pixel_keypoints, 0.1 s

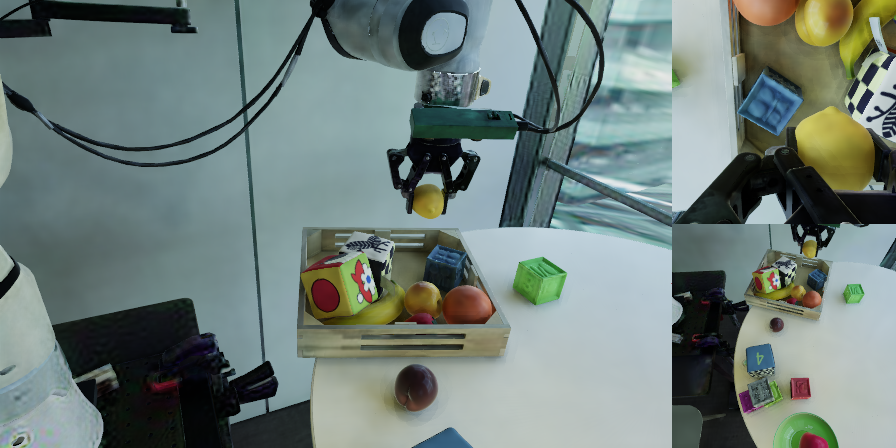R 145 -28 743, -3 87 49, -100 -1 -4, 50. Camera 490, 3 -87 -49

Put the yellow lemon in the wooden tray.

R594368521594473519577473520
